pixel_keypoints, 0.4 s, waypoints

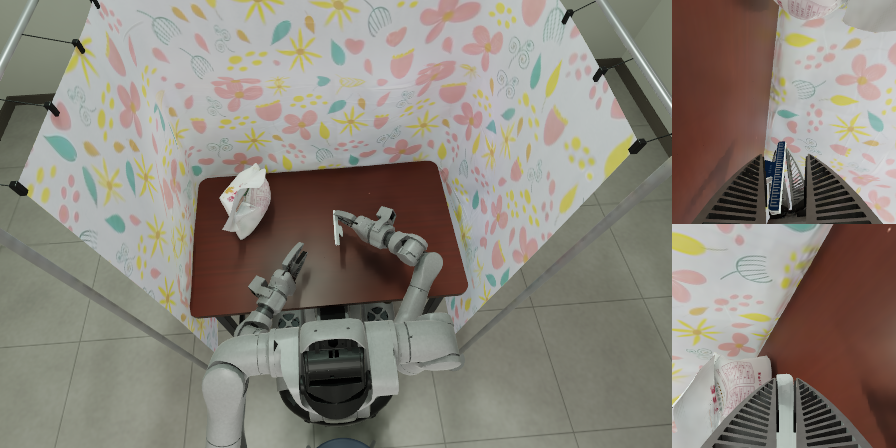R 11 -30 1477, -68 -32 66, 44 55 71, 17. L -118 92 1395, 41 -73 55, -18 -65 -74, 42. Camera 1386, -2 -49 -87

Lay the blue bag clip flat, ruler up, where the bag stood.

R525503507499485508501491500 L453578498469528494473547499
